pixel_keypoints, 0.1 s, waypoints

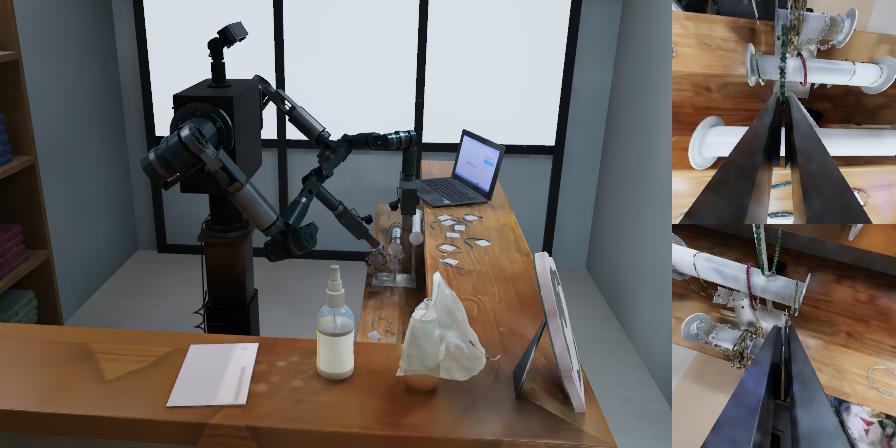R 118 59 2048, 70 64 32, 19 27 -94, 1. L 216 8 2051, 0 91 41, 4 -41 91, 2. Camera 712, 0 -94 -34

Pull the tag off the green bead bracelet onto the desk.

R511511465538549463540549467 L571451501569504499570506503
